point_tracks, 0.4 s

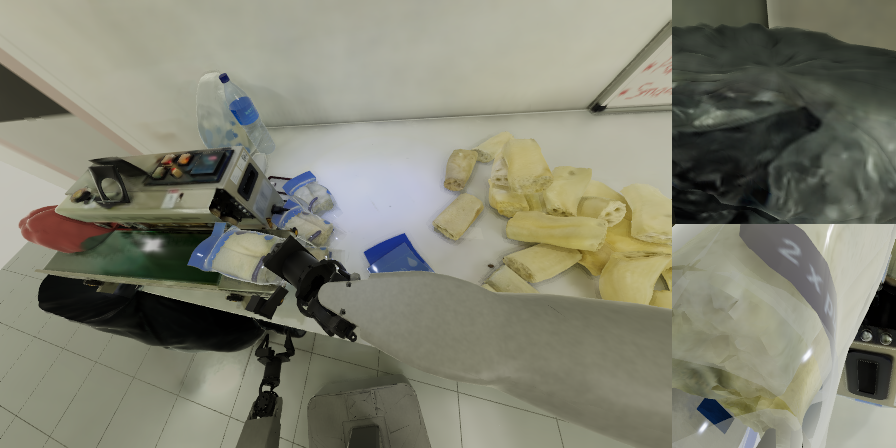R -127 53 407, -64 -25 73, -48 -62 -62, 6. L -237 454 770, -8 -62 78, 98 -20 -6, 89. Base. Camera 554, -19 -47 -86
0: (306.1, 272.8, 0.319)
1: (281.0, 251.7, 0.415)
2: (273.0, 245.4, 0.399)
10: (272.6, 370.9, 0.676)
11: (290.9, 332.7, 0.767)
12: (265.4, 337.0, 0.773)
base: (0.000, 0.000, 0.000)

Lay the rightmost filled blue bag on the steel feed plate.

0: (305.9, 272.9, 0.319)
1: (286.0, 255.8, 0.426)
2: (267.3, 240.9, 0.388)
10: (272.5, 371.0, 0.676)
11: (290.9, 332.8, 0.767)
12: (265.4, 337.1, 0.773)
